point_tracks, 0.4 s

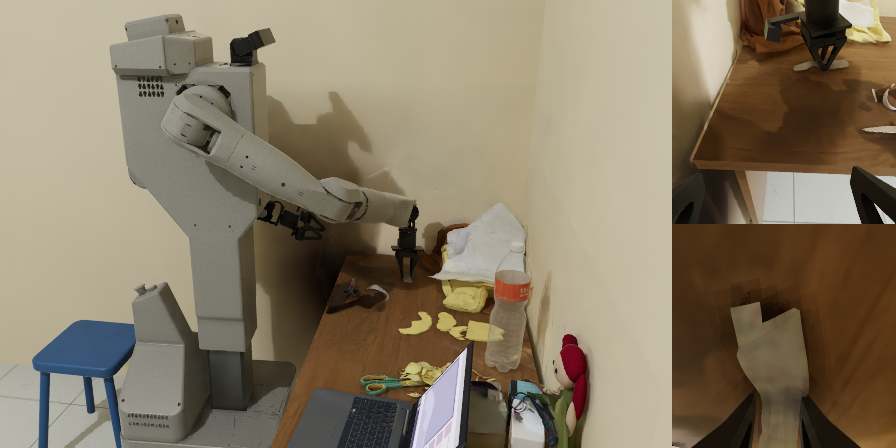R 235 166 2063, -2 99 16, 100 2 2, 27. L -54 30 2151, 93 38 2, -12 32 -94, 89. Camera 881, 0 -94 -34
0: (407.7, 238.5, 2.044)
1: (399.4, 273.7, 2.062)
2: (413.2, 273.9, 2.063)
10: (288.6, 219.5, 2.149)
11: (318.3, 237.9, 2.100)
12: (322.6, 227.4, 2.202)

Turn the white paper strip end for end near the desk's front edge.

0: (410.2, 232.5, 2.034)
1: (406.7, 268.1, 2.052)
2: (412.7, 268.0, 2.053)
10: (288.6, 219.6, 2.149)
11: (318.3, 237.9, 2.100)
12: (322.6, 227.4, 2.202)
